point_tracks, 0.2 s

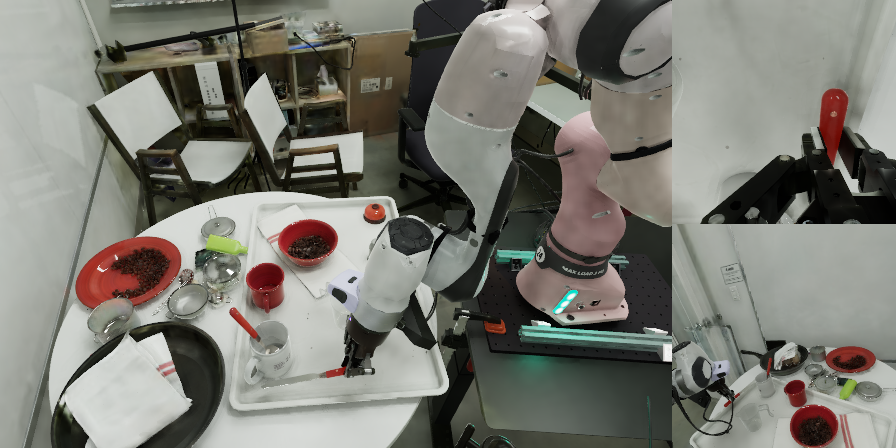R 24 281 735, -26 79 56, 16 61 -78, 15. Camera 778, 0 -75 -67
0: (366.7, 328.8, 0.668)
1: (346.5, 359.4, 0.749)
2: (349.8, 375.6, 0.721)

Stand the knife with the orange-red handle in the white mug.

0: (370.2, 311.1, 0.648)
1: (353.3, 347.7, 0.725)
2: (354.8, 356.8, 0.709)
